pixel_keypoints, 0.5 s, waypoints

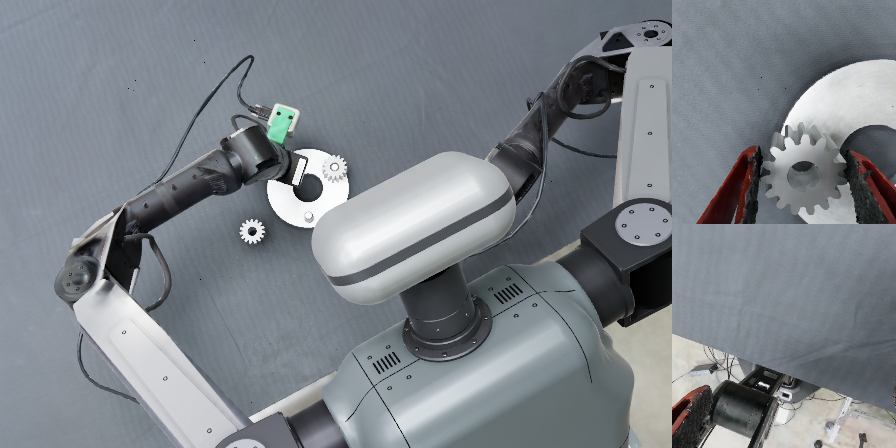R 180 32 1279, -20 40 89, 73 -55 41, 92. L -95 -95 1376, 8 -2 100, 94 32 -7, 42. Camera 1368, 0 -23 -97

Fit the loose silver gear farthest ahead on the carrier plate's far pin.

R645483500591564499642501501 L432413513449422513438416511
